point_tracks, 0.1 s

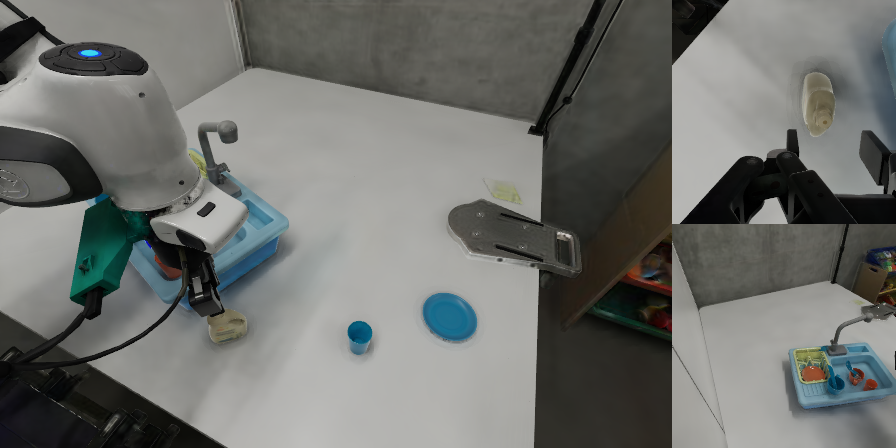R -186 109 507, 1 70 71, -36 -66 65, 50. Camera 567, 1 -71 -71
0: (188.0, 243.7, 0.422)
1: (216.5, 315.2, 0.484)
2: (210.8, 278.1, 0.530)

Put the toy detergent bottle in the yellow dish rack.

0: (188.6, 243.6, 0.425)
1: (214.1, 315.1, 0.487)
2: (209.6, 277.8, 0.533)
